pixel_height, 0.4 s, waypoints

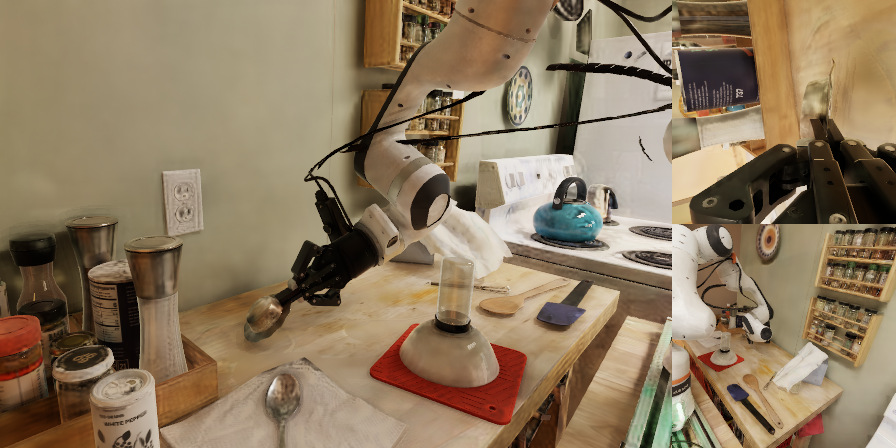R -75 270 611, -79 41 -45, 37 91 19, 6. Camera 336, 1 23 97, 100 -3 0

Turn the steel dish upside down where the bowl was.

R278306056501502502494
